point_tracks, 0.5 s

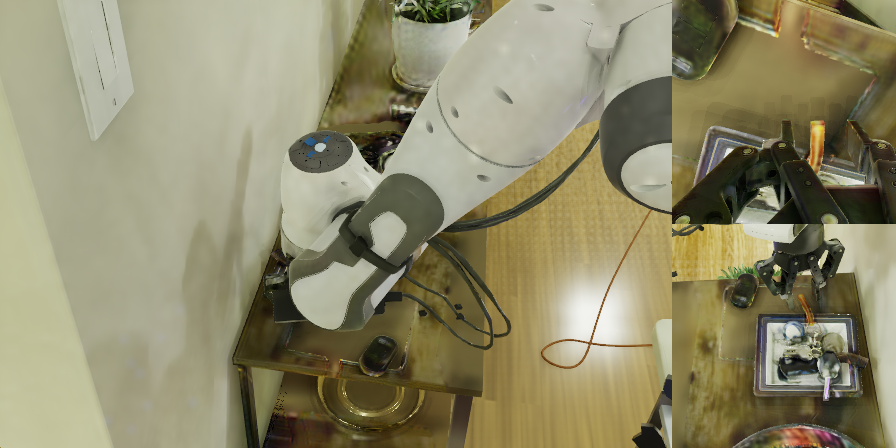R -31 127 1076, -4 60 80, -99 6 -10, 42. Camera 803, 0 -78 -62
0: (315.7, 266.5, 0.980)
1: (335.9, 311.5, 1.079)
2: (292.4, 314.7, 1.073)

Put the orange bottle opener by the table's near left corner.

0: (315.7, 267.2, 0.979)
1: (321.9, 313.3, 1.076)
2: (306.7, 314.4, 1.074)
